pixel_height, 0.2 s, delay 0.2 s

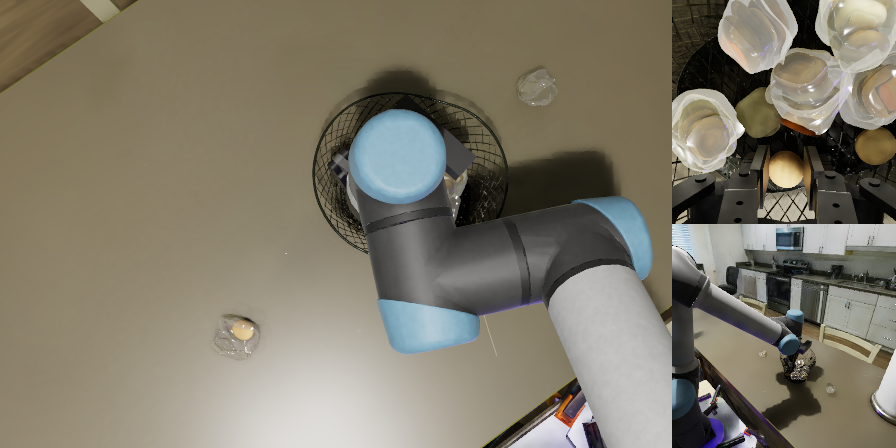R 49 981 140, -1 100 -1, 74 0 -68, 22. Camera 1004, 0 99 13, 100 0 0

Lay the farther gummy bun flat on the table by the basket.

R379206036500500500499
